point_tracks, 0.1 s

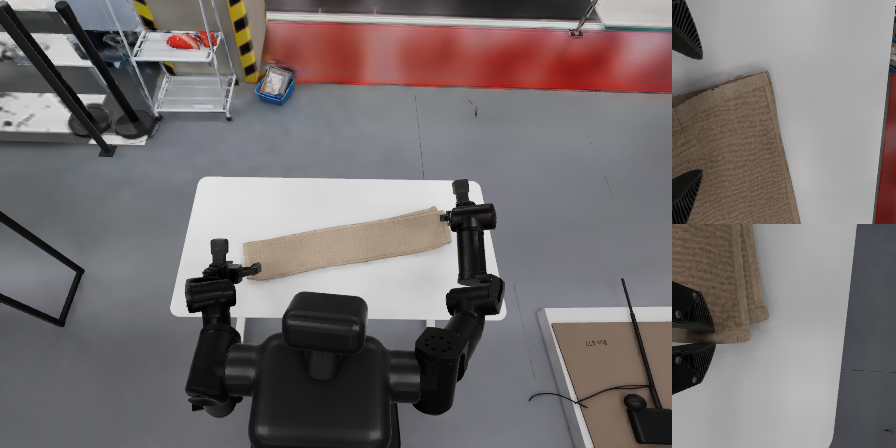R 426 -26 1468, 0 -2 100, 100 -10 0, 9. L -319 136 1373, 21 -18 96, 98 3 -20, 95. Camera 1332, 2 -48 -87
0: (456.8, 217.4, 1.348)
1: (443.1, 217.7, 1.468)
2: (450.7, 216.9, 1.468)
10: (231.8, 271.9, 1.258)
11: (262.5, 262.8, 1.362)
12: (232.6, 261.1, 1.385)

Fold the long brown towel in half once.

0: (471.3, 215.6, 1.305)
1: (458.1, 213.8, 1.425)
2: (463.5, 213.5, 1.425)
